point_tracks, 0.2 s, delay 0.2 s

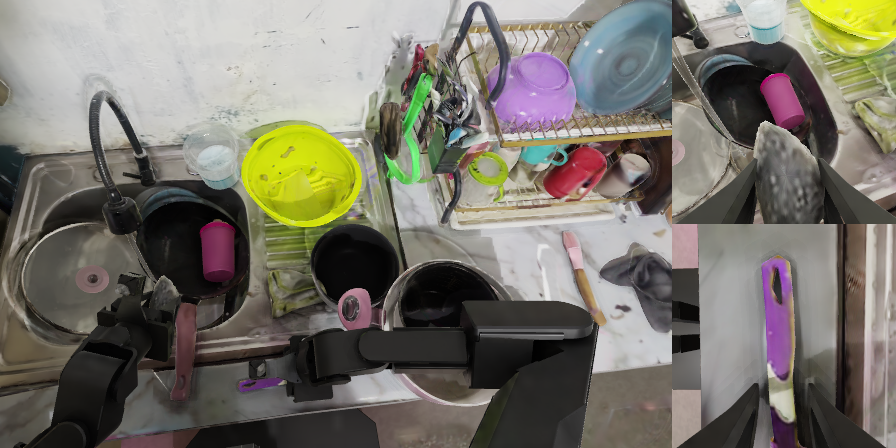R -80 271 762, -46 45 77, -13 -89 44, 33. L -275 123 683, 12 -41 90, 98 21 -3, 40. Camera 823, 7 -44 -89
0: (320.1, 363.1, 0.670)
1: (292.3, 392.3, 0.750)
2: (289.9, 361.2, 0.773)
10: (120.3, 352.1, 0.574)
11: (181.8, 305.0, 0.682)
12: (145.5, 296.8, 0.684)

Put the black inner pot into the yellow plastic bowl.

0: (326.2, 358.8, 0.641)
1: (296.8, 390.0, 0.721)
2: (294.1, 357.4, 0.745)
10: (145.4, 335.0, 0.577)
11: (204.2, 298.5, 0.686)
12: (180.7, 287.9, 0.690)
